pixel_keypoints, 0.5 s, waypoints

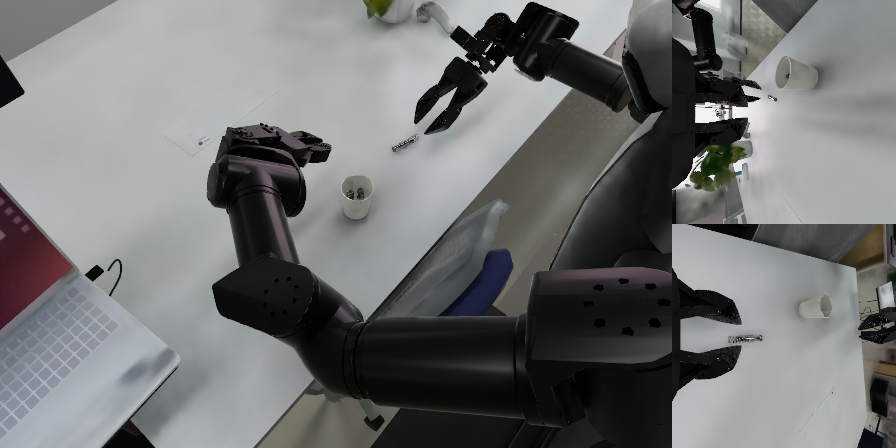R 201 -227 1186, -61 69 39, -53 -72 44, 34. L -27 -156 1012, 51 -21 84, -77 -54 34, 16. Camera 936, 0 -53 -85

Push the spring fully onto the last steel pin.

R615297515588369514574350511 L450389499481375498491386500
